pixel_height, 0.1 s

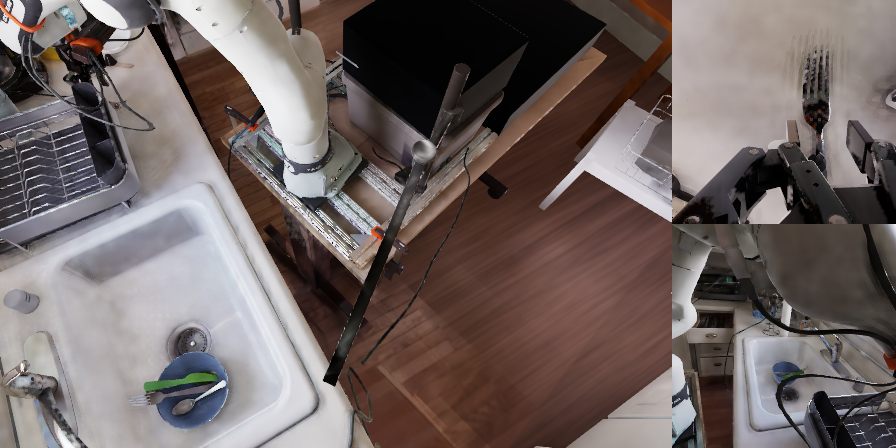R -648 857 821, 5 100 -6, -23 -4 -97, 40. Camera 918, 0 90 43, 100 0 0

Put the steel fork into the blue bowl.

R096090055499498505499
